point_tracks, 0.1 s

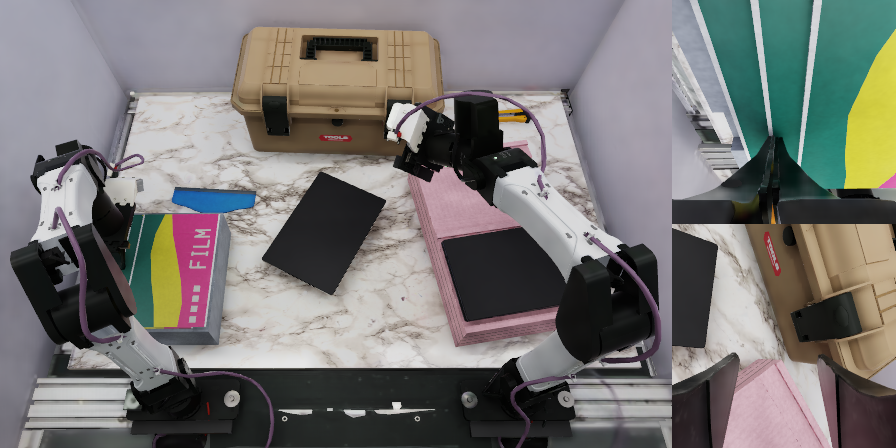R 139 -151 927, -64 -29 71, 33 -94 -8, 66. L -411 69 938, 0 48 88, 100 1 0, 0. Camera 960, 0 -49 -87
0: (461.9, 156.1, 0.842)
1: (401.7, 165.8, 0.930)
2: (417.4, 122.4, 0.924)
10: (94.7, 231.0, 0.833)
11: (126.8, 260.2, 0.938)
12: (116.3, 260.1, 0.938)

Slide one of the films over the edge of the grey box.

0: (422.4, 164.0, 0.868)
1: (365.2, 172.5, 0.949)
2: (369.7, 131.2, 0.925)
10: (109.5, 234.1, 0.837)
11: (139.8, 263.4, 0.941)
12: (129.3, 263.4, 0.941)
